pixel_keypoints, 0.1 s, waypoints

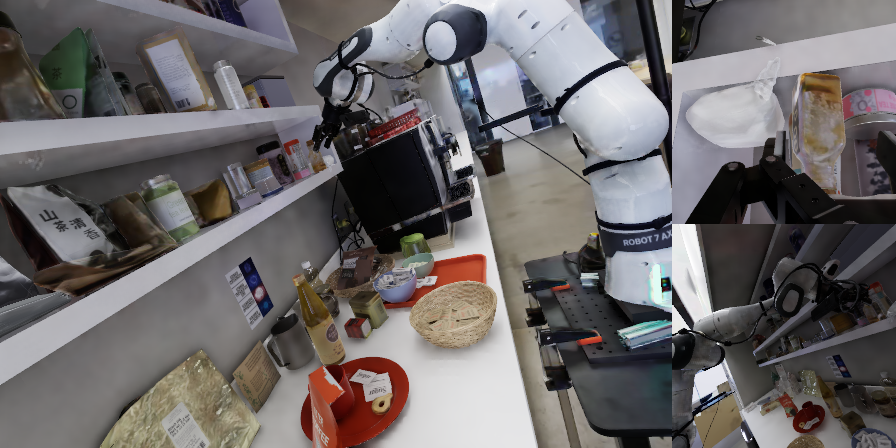R -54 -274 1239, -32 74 59, -53 37 -76, 68. Camera 552, -37 -91 -20

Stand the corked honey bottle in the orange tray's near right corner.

R492351517489391515476399526
